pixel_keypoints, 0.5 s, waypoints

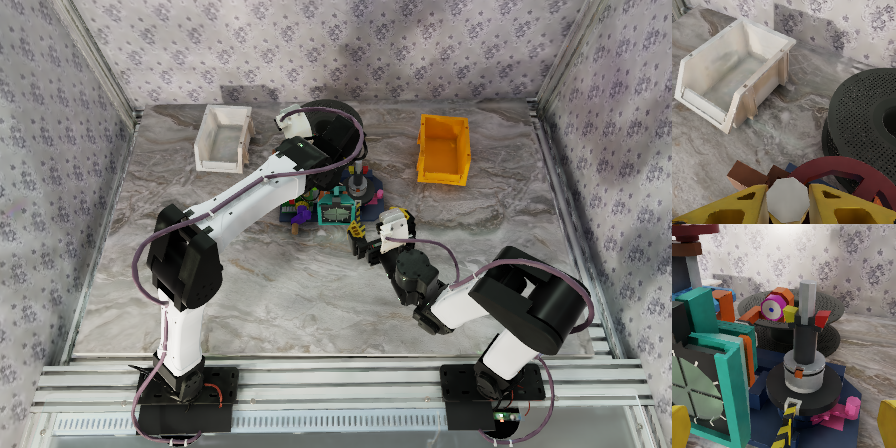R 80 -10 929, -36 -77 52, 93 -33 15, 79. L -97 -159 923, -43 -40 81, 86 -45 24, 14. Camera 947, -1 -49 -87

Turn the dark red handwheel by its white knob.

R563563499515505498561481499 L486398513472372514459379516
